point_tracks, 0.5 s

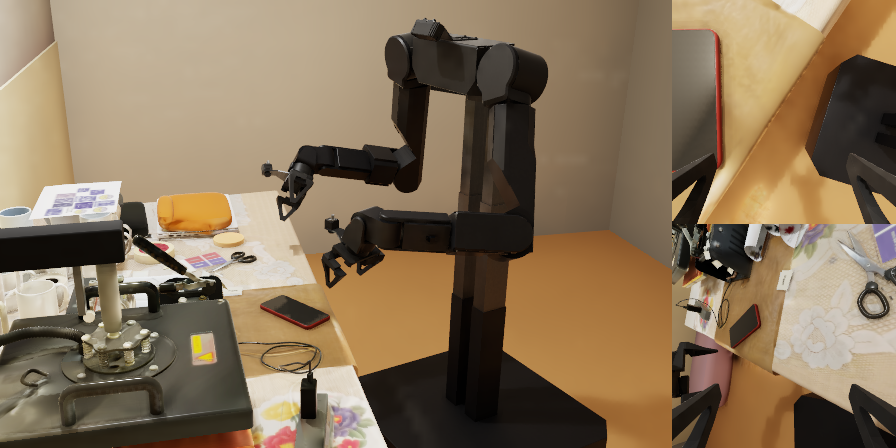R -127 -42 2021, -24 81 -53, -33 44 83, 99. L 22 123 1767, -30 75 59, 70 -24 67, 100. Base. Camera 798, 0 -94 -34
0: (300.6, 173.4, 2.084)
1: (294.9, 197.9, 1.971)
2: (282.7, 218.4, 2.071)
10: (361.7, 238.6, 1.697)
11: (362.7, 269.4, 1.807)
12: (327.0, 284.1, 1.727)
base: (0.000, 0.000, 0.000)

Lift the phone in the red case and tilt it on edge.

0: (300.5, 173.3, 2.084)
1: (294.8, 197.8, 1.971)
2: (282.6, 218.3, 2.070)
10: (361.6, 238.5, 1.697)
11: (362.6, 269.4, 1.807)
12: (327.1, 284.2, 1.727)
base: (0.024, -0.003, 0.006)
